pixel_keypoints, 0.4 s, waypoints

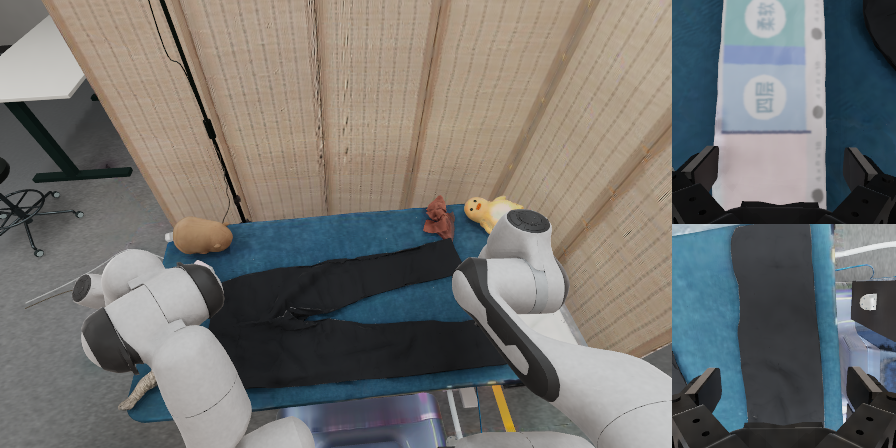R 344 203 842, 3 64 77, -1 77 -64, 85. L -568 275 1145, 21 35 91, 87 35 -33, 85. Camera 1098, -3 -63 -78

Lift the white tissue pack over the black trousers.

L311615521346633520325613519
